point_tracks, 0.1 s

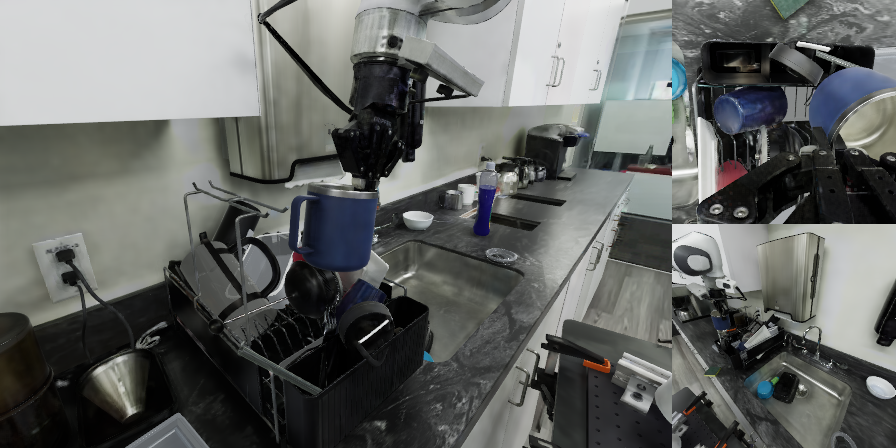R 37 -36 452, -14 97 19, -69 4 -72, 5. Camera 472, -1 -94 -34
0: (377.4, 105.8, 0.429)
1: (368.9, 197.7, 0.461)
2: (357.1, 197.4, 0.443)

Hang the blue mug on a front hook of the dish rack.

0: (377.8, 105.4, 0.430)
1: (368.0, 196.9, 0.461)
2: (358.8, 196.8, 0.447)
